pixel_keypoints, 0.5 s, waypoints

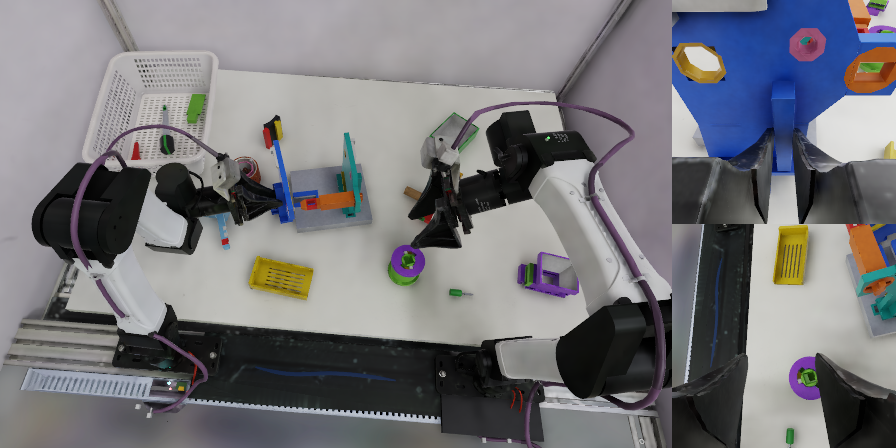R 132 4 682, -89 26 39, 6 -76 64, 57. L -124 -53 851, 97 -20 14, 24 85 -47, 14. Camera 829, 1 -46 -89

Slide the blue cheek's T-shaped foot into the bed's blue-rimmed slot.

R653474500581531500578478500 L383477500442466502440454493
